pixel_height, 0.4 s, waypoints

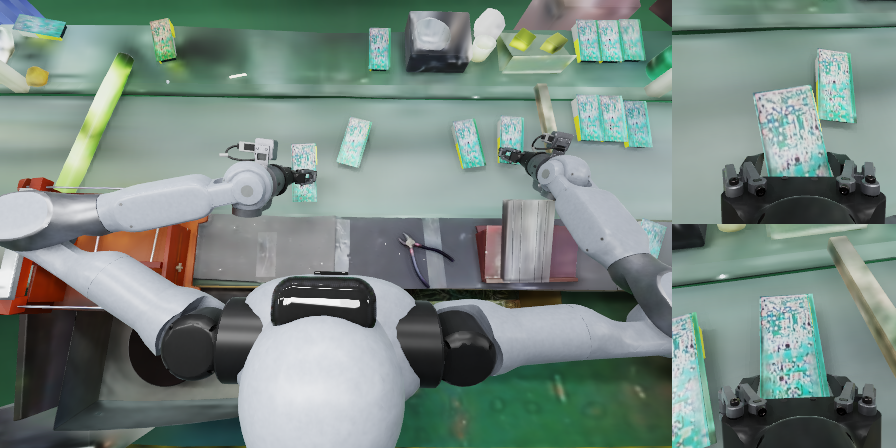R 563 918 475, 10 78 62, 99 0 -17, 77. L -90 819 361, 29 83 47, 95 -20 -23, 71. Camera 934, 0 97 25, 100 0 0

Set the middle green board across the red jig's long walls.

R513150025500500500513 L287171132498503501483
